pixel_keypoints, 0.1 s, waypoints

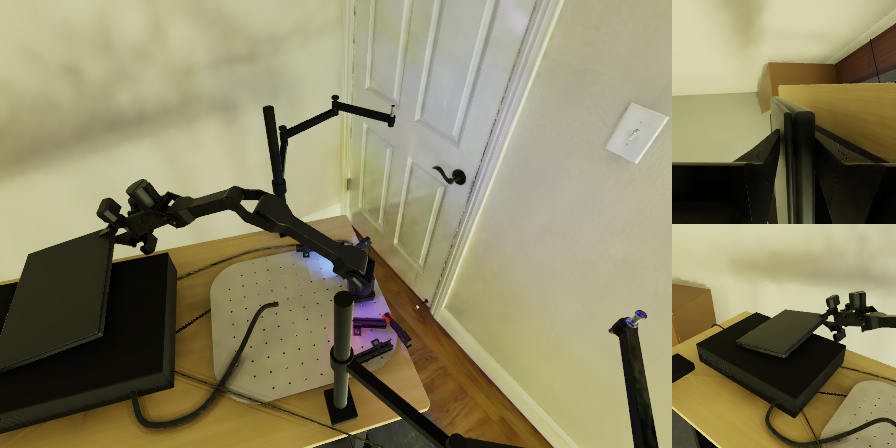R -628 34 1003, -93 33 14, 32 62 72, 21. Camera 870, 0 -70 -71

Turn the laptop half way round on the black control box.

R308485476264498475269506461
